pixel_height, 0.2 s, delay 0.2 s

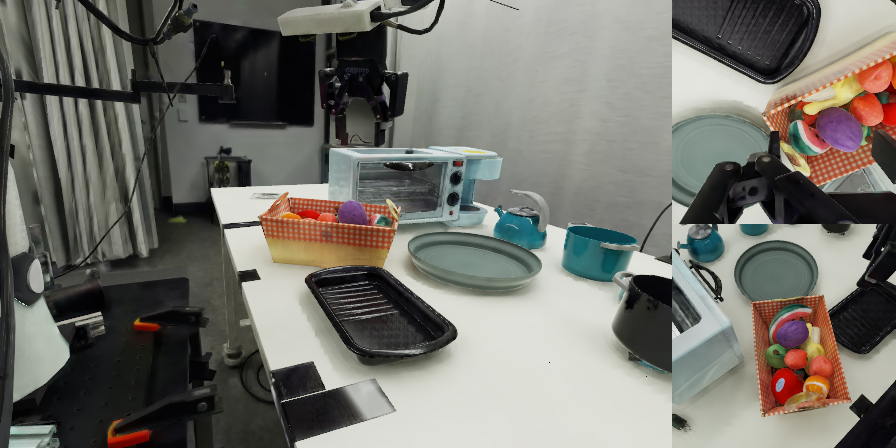R 38 28 564, 5 98 20, -79 -8 61, 70. Camera 282, 1 29 96, 100 -3 0

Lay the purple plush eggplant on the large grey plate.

R360156220488456497501
